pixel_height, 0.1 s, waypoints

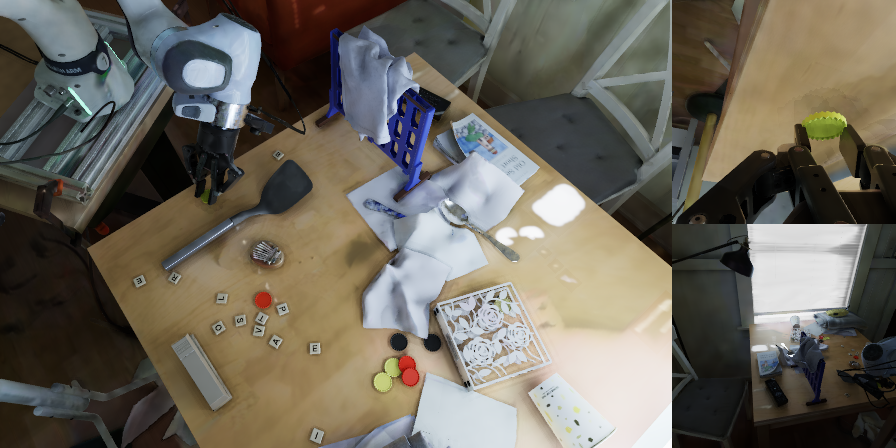R -271 783 460, -32 81 -50, 86 3 -51, 30. Camera 820, 0 89 45, 100 0 0

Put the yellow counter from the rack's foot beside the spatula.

R210198021501503497470
